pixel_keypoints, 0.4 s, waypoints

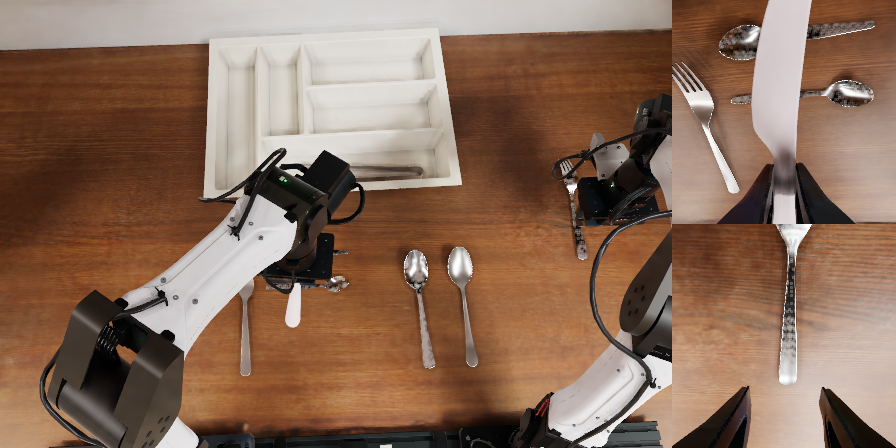R 412 -8 889, 1 38 93, 100 -4 1, 41. L -58 73 820, -4 39 92, 100 8 1, 13. Camera 898, 0 -37 -93

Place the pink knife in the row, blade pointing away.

R792442502735493501776491502 L537563482538598486524599486
